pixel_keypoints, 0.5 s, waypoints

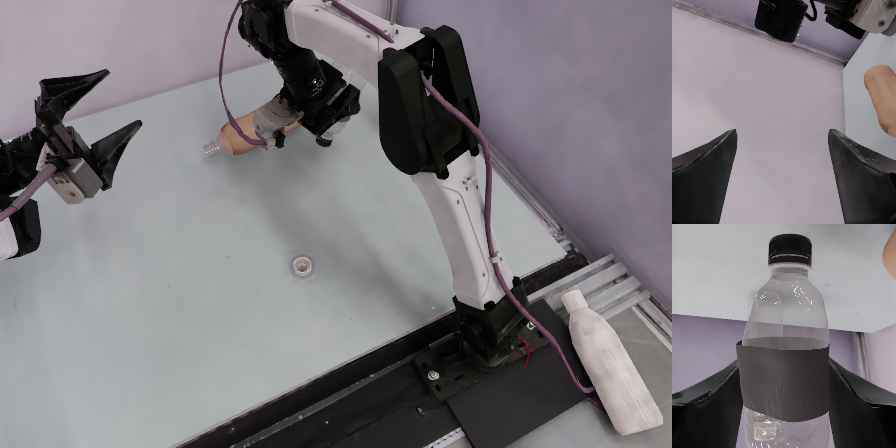R 6 -213 823, 26 30 92, -69 -61 39, 58. L -298 -162 645, 85 -50 17, 27 69 68, 73. Camera 700, 0 -56 -83

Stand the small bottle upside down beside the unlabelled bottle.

R480286553521320551506307531 L203389509306374509266283509
